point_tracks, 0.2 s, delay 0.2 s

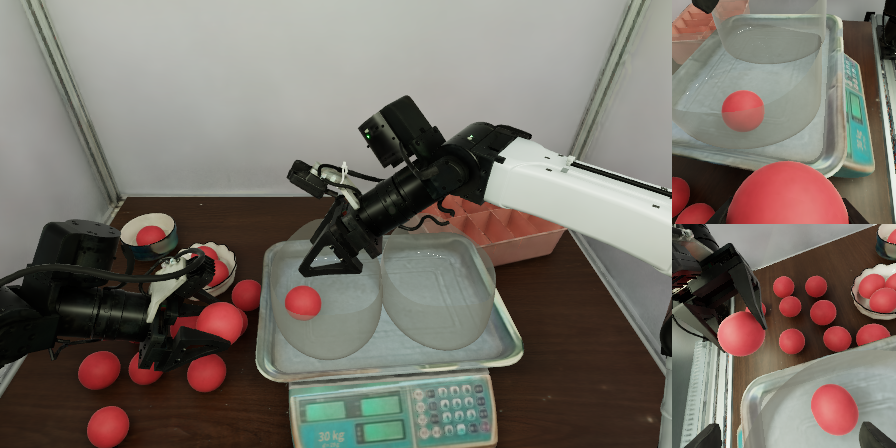R -29 39 570, -79 52 32, 12 -39 91, 79. L -155 134 562, 83 22 51, 26 65 -71, 57. Camera 657, 0 -77 -64
0: (388.8, 204.9, 0.531)
1: (307.6, 271.2, 0.524)
2: (319.8, 237.4, 0.615)
10: (119.0, 315.4, 0.501)
11: (220.3, 350.7, 0.535)
12: (216.6, 302.7, 0.589)

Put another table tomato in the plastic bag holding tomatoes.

0: (390.8, 225.4, 0.512)
1: (284.5, 249.7, 0.500)
2: (317.8, 260.9, 0.591)
10: (141.0, 277.1, 0.489)
11: (249.2, 299.9, 0.518)
12: (240.6, 254.0, 0.566)
